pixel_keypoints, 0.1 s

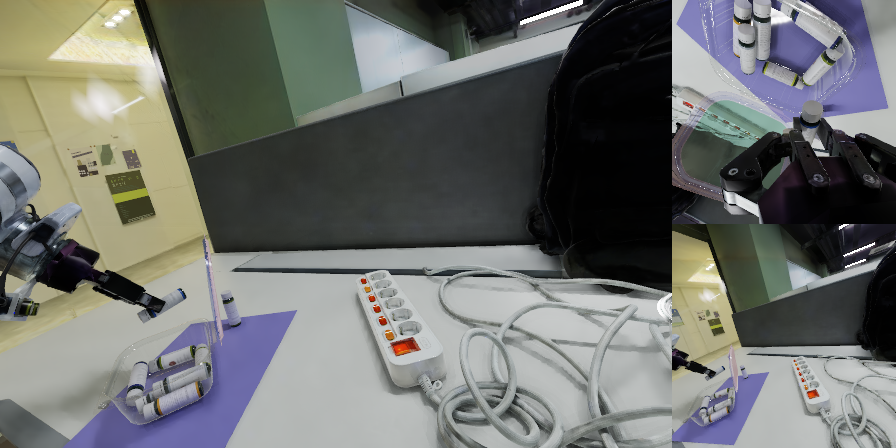R -320 142 574, 74 54 39, -58 22 79, 22. Camera 323, -22 -95 -23

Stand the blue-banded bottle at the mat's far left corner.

R256564549327605565325607532
